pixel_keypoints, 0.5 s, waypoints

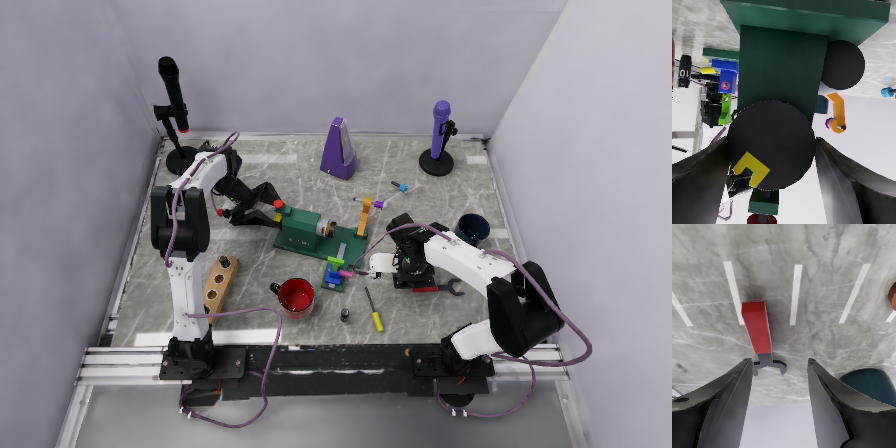R 228 139 992, 4 44 90, -6 -90 44, 47. L -165 -22 1014, 61 60 52, 25 -76 60, 67. Camera 978, 3 -51 -86

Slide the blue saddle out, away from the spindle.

R595560501592602496587572496 L408446500445474496436503504
